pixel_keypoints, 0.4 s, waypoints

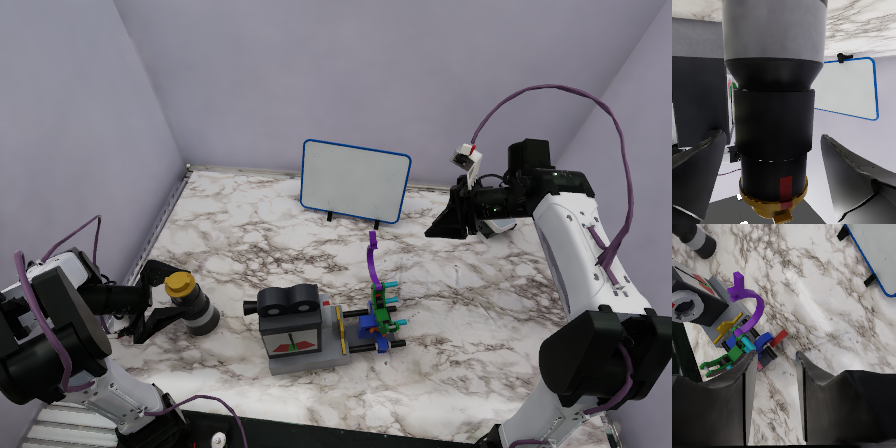R 202 1 704, -81 5 58, 51 -42 75, 35. L -319 147 737, 71 20 68, -37 -72 59, 86. Camera 810, 3 -63 -78

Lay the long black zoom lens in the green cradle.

R663496500595510497603491503 L291604528350577527355644526
